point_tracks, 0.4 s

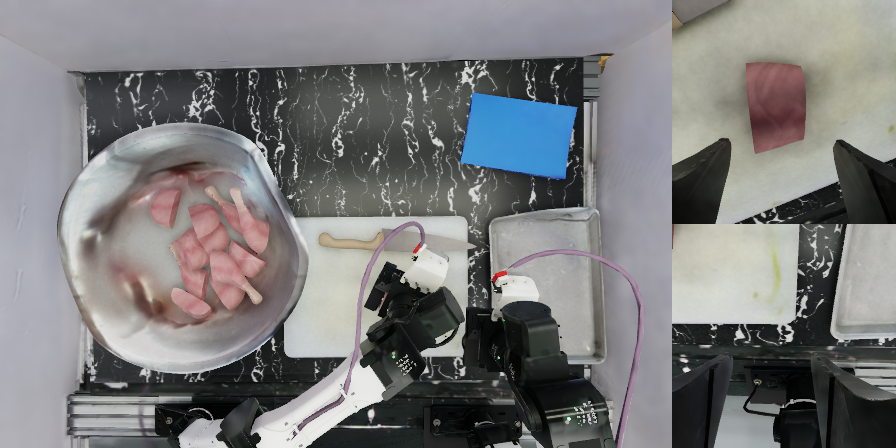R 266 206 689, 1 -17 99, 100 -1 -1, 60. L 132 152 769, 24 -27 93, 91 40 -11, 76. Camera 852, -1 2 -100
0: (514.3, 376.8, 0.571)
1: (461.9, 339.2, 0.689)
2: (506.5, 339.0, 0.689)
10: (396.2, 332.0, 0.657)
11: (424.2, 310.1, 0.763)
12: (379.6, 289.7, 0.774)

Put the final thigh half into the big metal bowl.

0: (514.3, 376.9, 0.571)
1: (461.8, 339.2, 0.689)
2: (506.7, 339.0, 0.689)
10: (393.1, 326.3, 0.693)
11: (420.0, 306.6, 0.800)
12: (377.4, 287.5, 0.811)
